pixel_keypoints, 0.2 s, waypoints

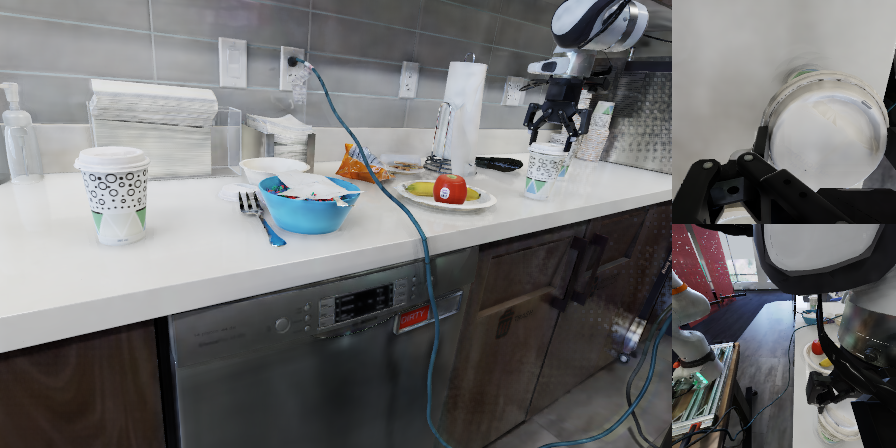R 534 -190 979, -9 93 35, 59 34 -73, 83. Camera 247, 9 -93 -35

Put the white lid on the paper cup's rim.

R726312498695383491729391504
